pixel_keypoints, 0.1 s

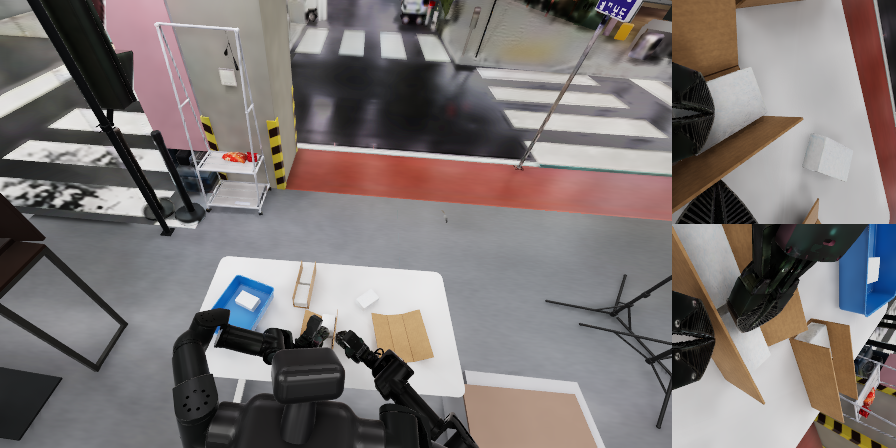R 11 477 1271, -52 -9 85, 68 -65 34, 0. L -47 468 1313, 38 0 92, 85 40 -35, 0. Camera 1330, 3 -68 -73

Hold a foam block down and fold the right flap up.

R518684500
